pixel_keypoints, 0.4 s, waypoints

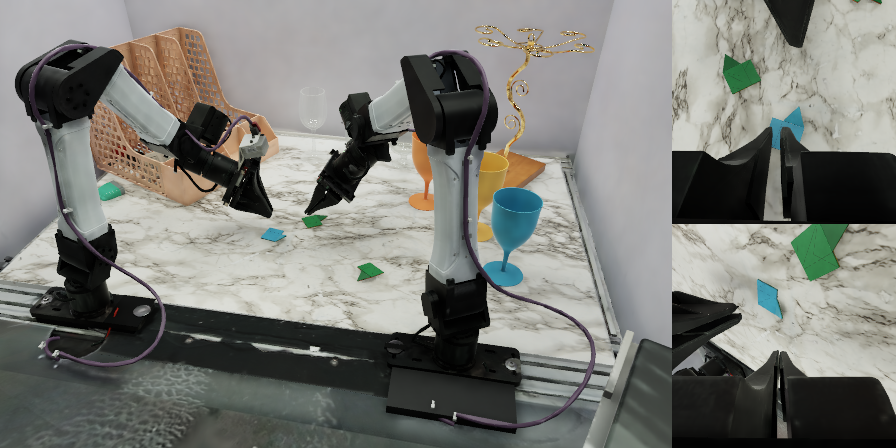R -46 -34 1133, -57 50 66, 76 63 17, 0. L -139 -33 1155, 89 42 20, -9 57 -82, 9. Camera 687, 0 -83 -56

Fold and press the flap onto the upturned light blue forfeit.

R508458523468503516476513516 L383437508432490517434482509
